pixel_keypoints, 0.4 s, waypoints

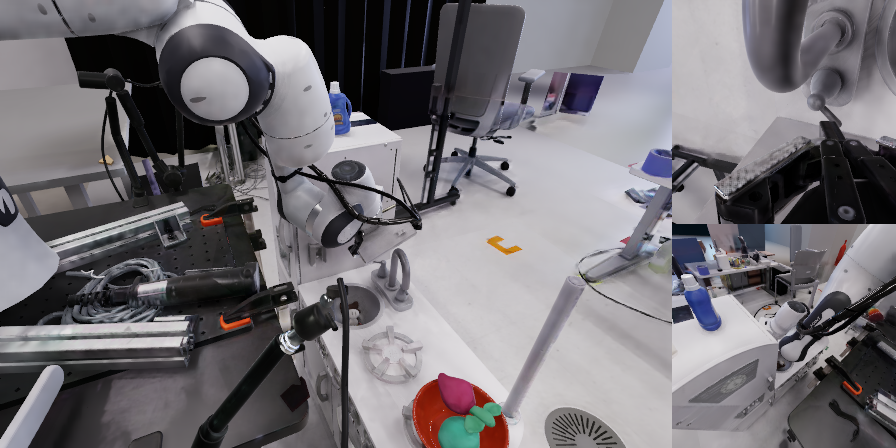R 109 81 981, 25 55 80, -84 53 -9, 0. Camera 701, 0 -83 -55

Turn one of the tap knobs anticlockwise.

R532509508543540508539544509
